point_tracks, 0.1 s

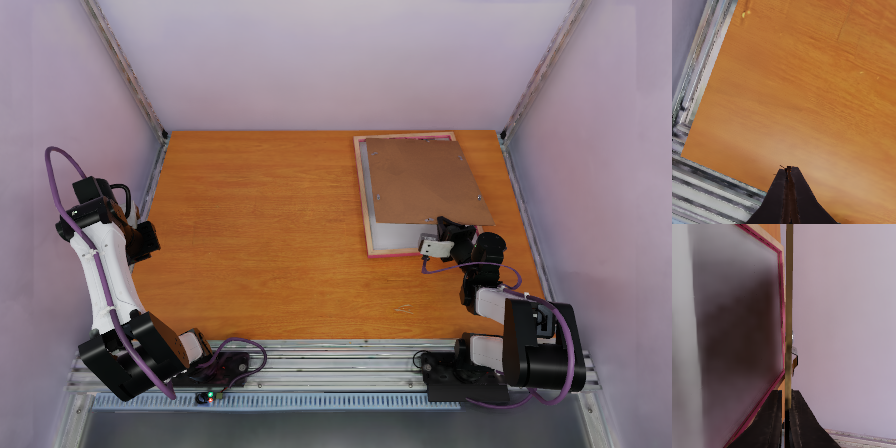R 267 -6 971, -30 -67 68, 4 -72 -69, 2. L -423 64 847, -11 29 95, 90 -37 22, 0. Camera 967, 1 -51 -86
0: (466.7, 256.1, 0.890)
1: (440.3, 224.9, 0.979)
2: (442.4, 218.5, 0.963)
10: (122.1, 239.2, 0.733)
11: (149.3, 251.4, 0.849)
12: (140.1, 254.9, 0.845)

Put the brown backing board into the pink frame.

0: (464.9, 259.8, 0.901)
1: (436.4, 229.5, 0.988)
2: (438.2, 223.8, 0.975)
10: (122.0, 239.2, 0.733)
11: (149.2, 251.3, 0.849)
12: (140.1, 254.8, 0.845)
